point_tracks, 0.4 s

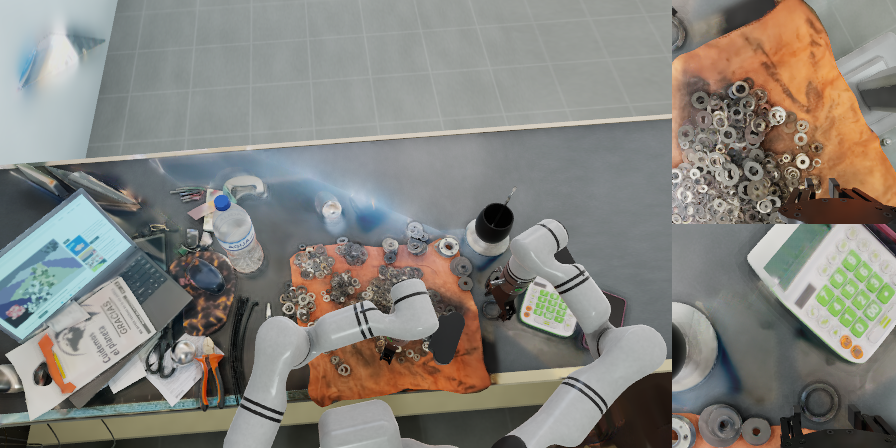R 365 184 1129, 3 47 88, 29 84 -46, 55. L 118 270 1077, -1 43 90, -42 82 -39, 21. Camera 1128, -2 -47 -88
0: (510.2, 285.4, 1.024)
1: (488.3, 289.8, 1.147)
2: (502.7, 319.6, 1.112)
10: (396.7, 335.4, 0.968)
11: (386.2, 356.4, 1.068)
12: (393.4, 339.0, 1.085)

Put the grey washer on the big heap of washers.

0: (510.2, 285.4, 1.024)
1: (488.2, 289.7, 1.147)
2: (502.8, 319.8, 1.112)
10: (412.0, 335.6, 0.976)
11: (402.3, 358.5, 1.074)
12: (406.9, 340.0, 1.092)
